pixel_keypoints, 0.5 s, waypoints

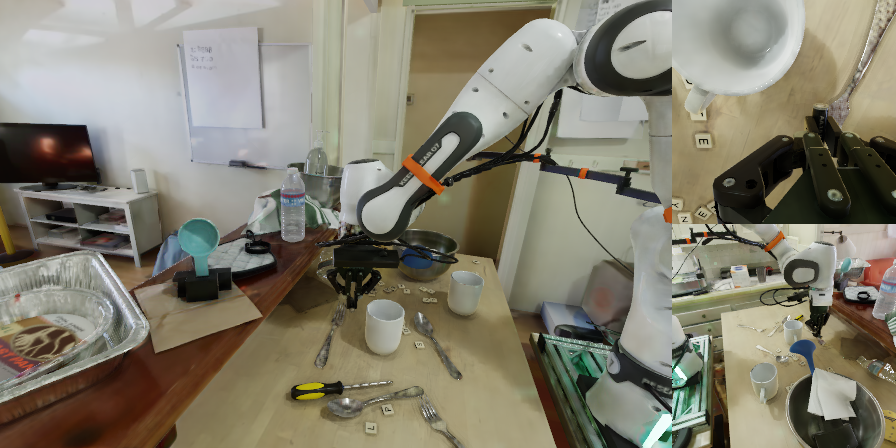R 38 193 795, -5 94 34, -100 -3 -8, 14. Camera 516, 3 -94 -34

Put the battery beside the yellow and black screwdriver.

R501556407504628410496627414
